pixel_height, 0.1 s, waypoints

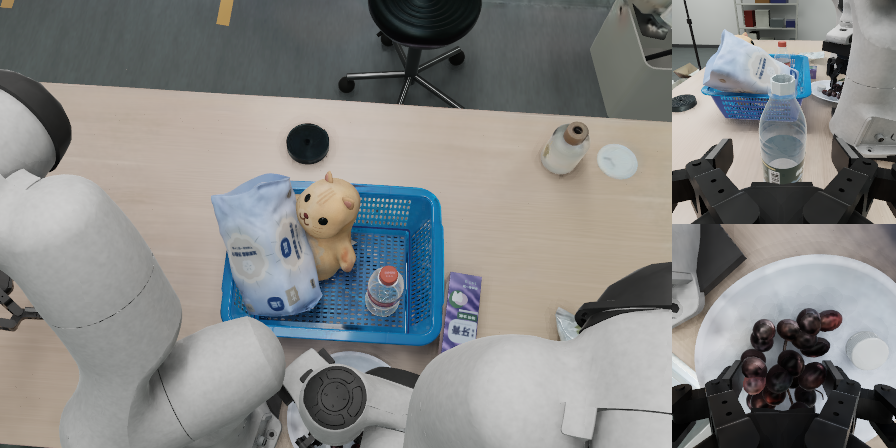R 0 1019 78, 0 100 0, 75 0 66, 65. L -422 871 265, 94 34 3, 3 0 -100, 85. Camera 1055, 0 92 38, 100 0 0

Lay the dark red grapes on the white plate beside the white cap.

R335421029500500500460 L054282185500500500501
